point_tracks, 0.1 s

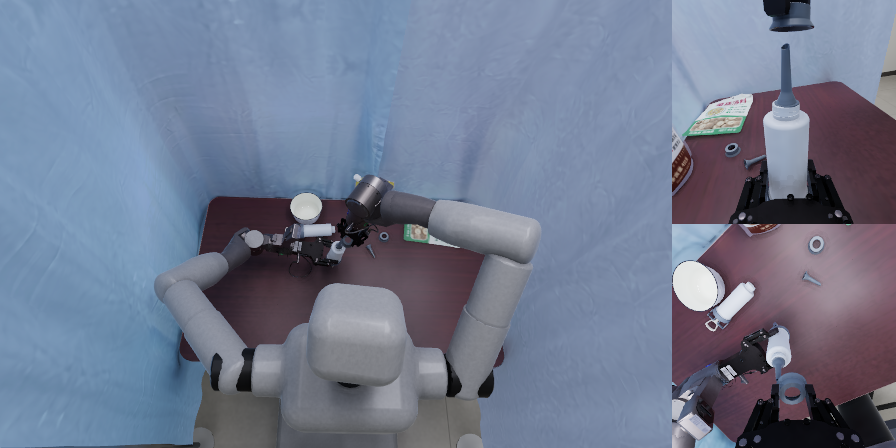R 36 43 1130, -14 40 91, 79 60 -14, 30. L -3 99 1280, 98 18 9, -13 90 -41, 43. Camera 1285, 2 -48 -88
0: (356.6, 222.0, 1.021)
1: (341.8, 233.6, 1.133)
2: (355.6, 244.2, 1.126)
10: (298.6, 247.9, 1.269)
11: (333.8, 263.5, 1.267)
12: (336.4, 245.3, 1.293)

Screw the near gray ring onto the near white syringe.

0: (350.4, 219.2, 1.021)
1: (340.5, 234.3, 1.131)
2: (346.0, 238.5, 1.128)
10: (298.6, 247.9, 1.269)
11: (334.7, 257.2, 1.276)
12: (335.5, 251.5, 1.284)
